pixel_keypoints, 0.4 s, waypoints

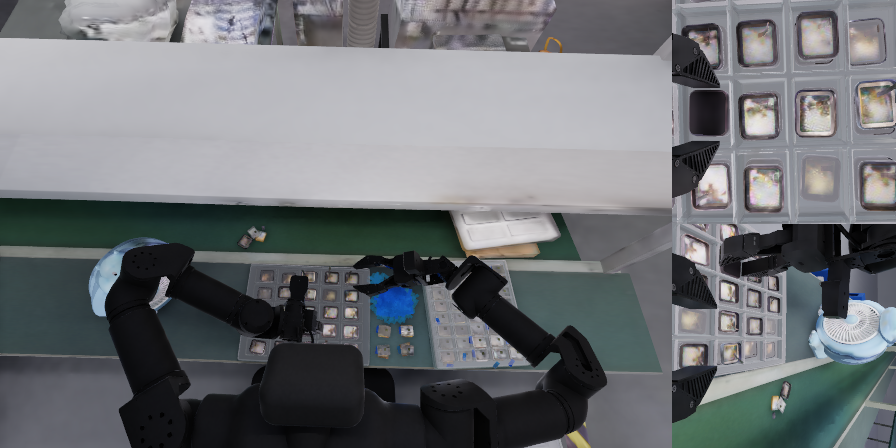R 62 154 1053, -88 17 43, 2 -91 41, 55. L -93 316 1092, -1 41 91, 100 8 -2, 52. Camera 1157, 1 -41 -91

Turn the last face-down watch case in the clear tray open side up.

R560572500521600498521559502 L466647506478658506460656505
